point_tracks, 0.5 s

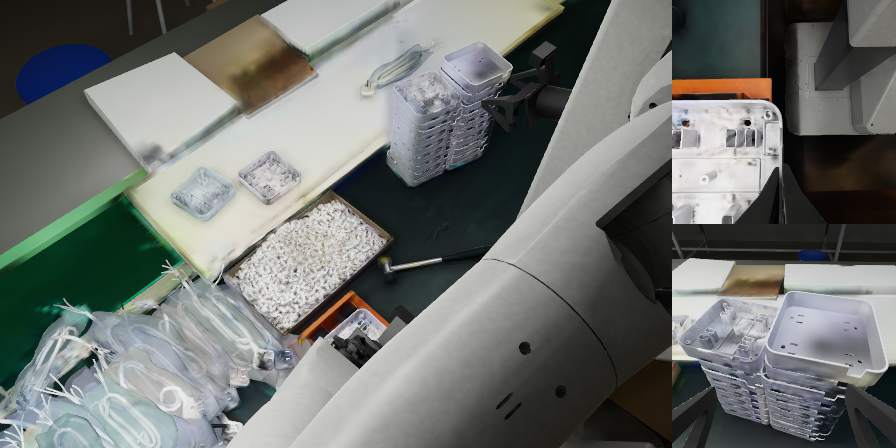R 313 -249 1082, -66 -34 67, 71 -58 41, 89. L 81 236 963, 37 21 91, 69 59 -42, 2. Camera 980, 0 -58 -82
0: (560.4, 105.0, 1.002)
1: (484.4, 106.6, 1.060)
2: (518.2, 78.8, 1.104)
10: (360.5, 365.4, 0.854)
11: (388.8, 369.0, 0.958)
12: (379.1, 359.7, 0.967)

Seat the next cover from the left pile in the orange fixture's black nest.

0: (559.6, 104.9, 1.000)
1: (483.5, 106.5, 1.058)
2: (517.4, 78.6, 1.103)
10: (358.7, 366.5, 0.865)
11: (385.9, 369.8, 0.970)
12: (377.4, 361.6, 0.978)
